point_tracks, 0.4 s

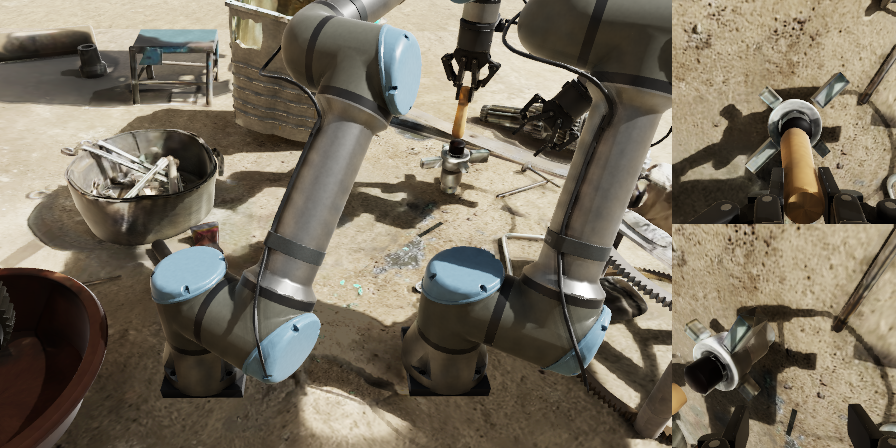R 459 -195 1219, -60 61 52, 67 74 -10, 68. L 307 -306 1199, -1 79 61, 87 31 -38, 25. Camera 764, 1 -79 -62
0: (567.0, 107.0, 1.157)
1: (512.8, 130.3, 1.224)
2: (538.4, 156.5, 1.215)
10: (473.9, 44.4, 1.126)
11: (474.2, 97.4, 1.190)
12: (455.6, 93.4, 1.208)

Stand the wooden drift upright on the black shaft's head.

0: (567.0, 107.1, 1.157)
1: (512.9, 130.4, 1.224)
2: (538.3, 156.5, 1.215)
10: (474.4, 51.8, 1.136)
11: (470.4, 102.9, 1.205)
12: (460.5, 100.7, 1.214)
